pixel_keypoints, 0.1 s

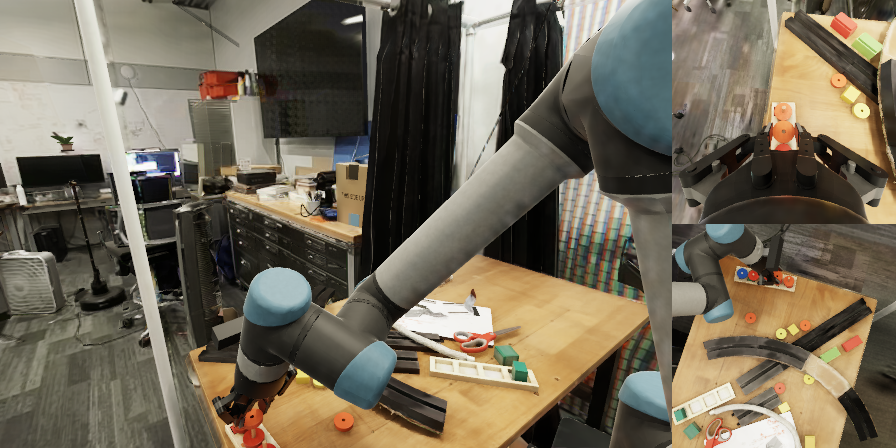R -140 312 564, -25 79 56, 77 -18 61, 34. Camera 516, -3 -97 -25

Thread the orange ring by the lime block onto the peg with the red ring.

R427721501406788509428771492
